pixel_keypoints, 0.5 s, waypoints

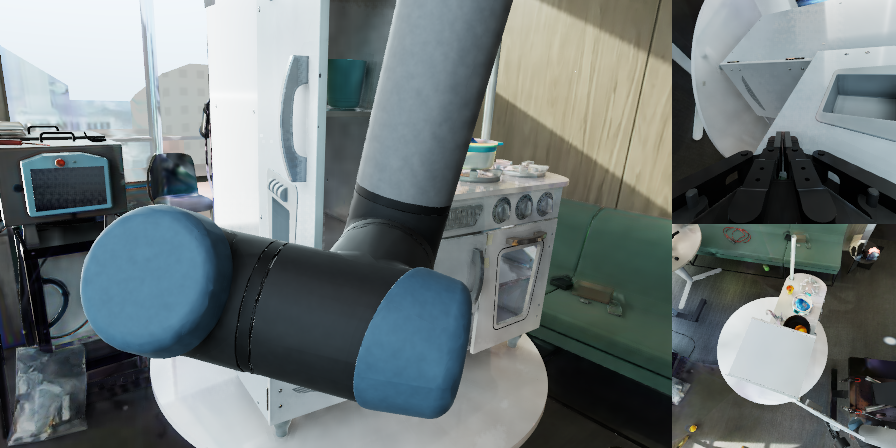R -50 98 507, 14 25 96, 12 -97 23, 1. Camera 638, 3 -96 -28

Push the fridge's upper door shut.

R510558730520591683521572680
